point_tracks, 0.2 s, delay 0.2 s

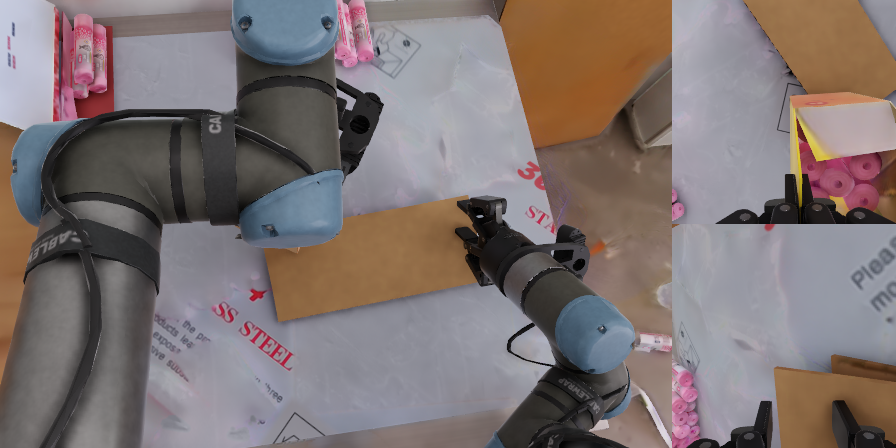R 199 -8 883, -27 -43 86, 4 89 46, 43. L -63 -84 699, -8 22 97, -38 90 -24, 3. Camera 865, 9 -32 -94
0: (505.4, 255.9, 0.779)
1: (466.3, 200.2, 0.868)
2: (463.6, 236.6, 0.897)
10: (283.1, 115.2, 0.583)
11: (280.5, 163.4, 0.697)
12: (287.9, 147.2, 0.702)

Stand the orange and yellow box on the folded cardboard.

0: (505.4, 255.9, 0.779)
1: (466.3, 200.0, 0.868)
2: (463.6, 236.7, 0.897)
10: (378.4, 156.1, 0.582)
11: (361.7, 193.3, 0.698)
12: (359.8, 177.5, 0.701)
